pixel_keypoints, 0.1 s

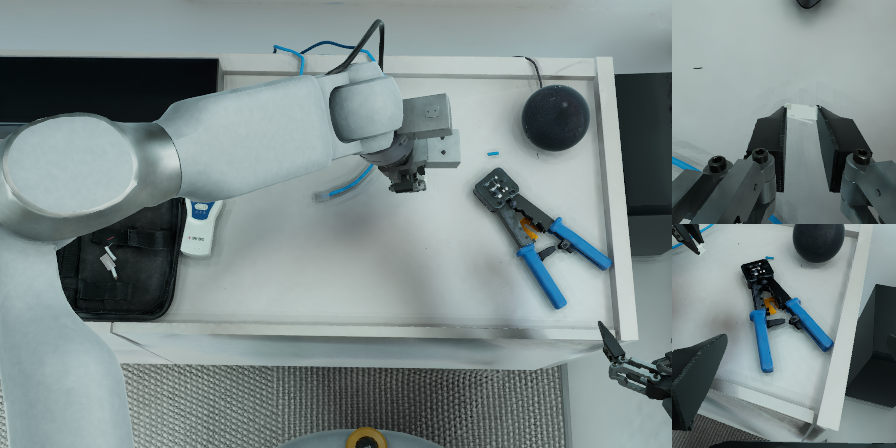R 368 106 935, -24 -63 74, 96 -27 7, 98. L 124 -62 1101, 35 23 91, 4 96 -26, 21. Camera 1091, 0 -27 -96

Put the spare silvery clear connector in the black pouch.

L563397499585446501584427496
